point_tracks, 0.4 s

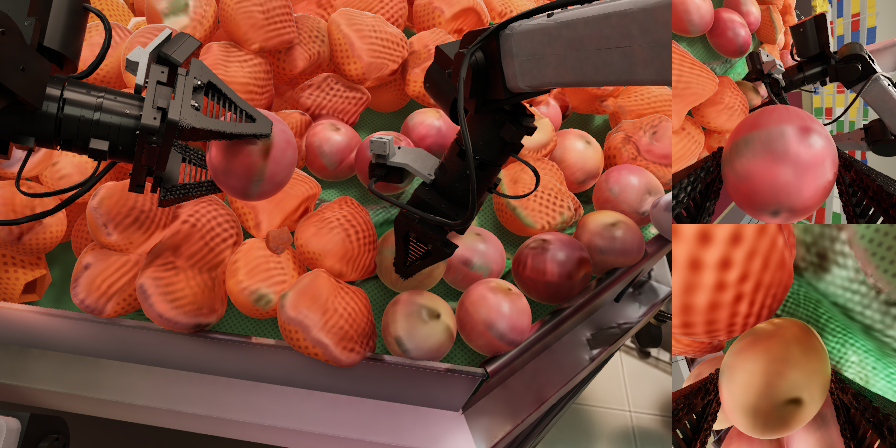R 94 30 614, -36 74 57, 44 -41 80, 86. L -82 -62 472, 91 17 37, 41 -43 -81, 86. Camera 548, -3 -63 -78
0: (469.8, 167.1, 0.545)
1: (401.9, 272.2, 0.572)
2: (431.5, 231.2, 0.656)
10: (97.3, 122.0, 0.427)
11: (261.2, 118.7, 0.429)
12: (228.9, 183.7, 0.515)

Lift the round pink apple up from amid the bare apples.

0: (467.3, 179.0, 0.549)
1: (412.5, 287.5, 0.575)
2: (418.5, 240.2, 0.655)
10: (97.3, 121.7, 0.427)
11: (259.2, 122.7, 0.433)
12: (230.2, 180.8, 0.510)
